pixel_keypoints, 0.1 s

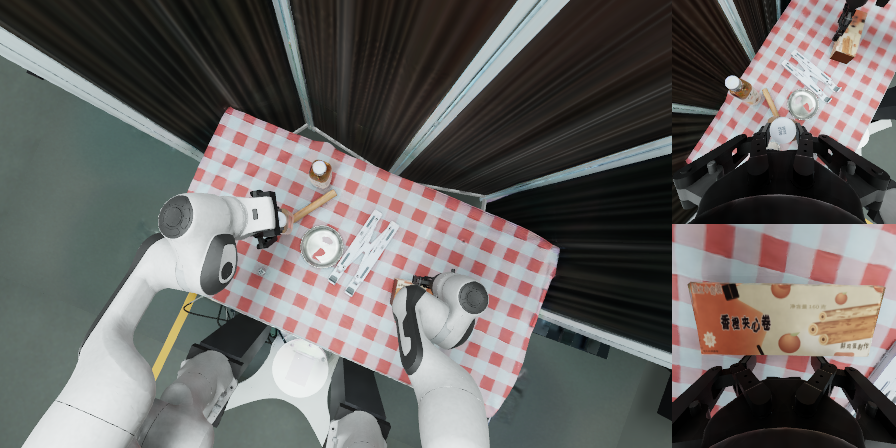R 302 181 1098, 0 6 100, -98 -18 1, 85. L -148 -10 871, 33 0 94, 13 99 -5, 38. Camera 1143, 0 -5 -100

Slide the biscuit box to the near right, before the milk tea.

R604617497610609498575605497 L414493500441500501440488499
